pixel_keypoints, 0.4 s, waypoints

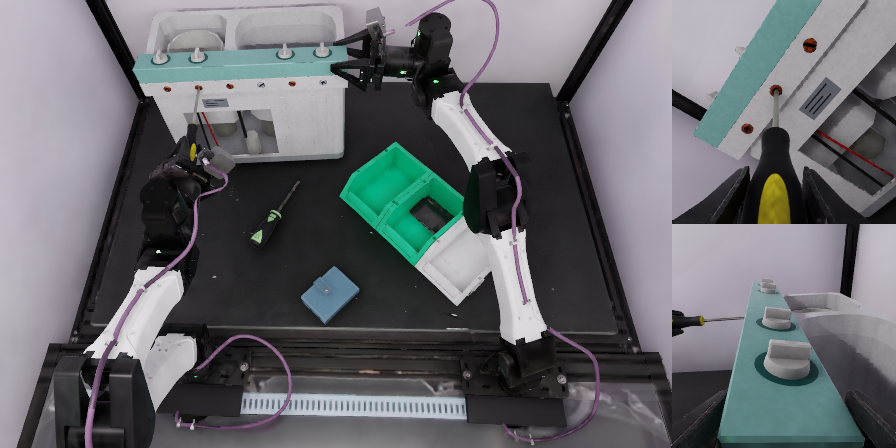R 5 -326 906, -100 -8 2, 8 -87 48, 57. L -270 -142 857, -4 -87 50, 58 38 72, 27. Camera 955, -1 -47 -88

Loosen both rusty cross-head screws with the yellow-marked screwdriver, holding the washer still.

R563259500501271502504234498 L345468501365391492348374496
